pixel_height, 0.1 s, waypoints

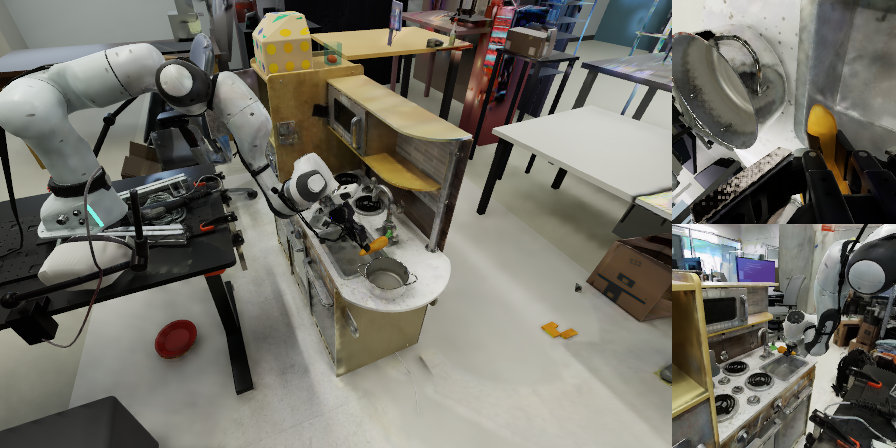R 91 732 781, 55 76 -34, -34 57 74, 17. Camera 786, 0 63 78, 100 1 0

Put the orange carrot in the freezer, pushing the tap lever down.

R364245061499492502483
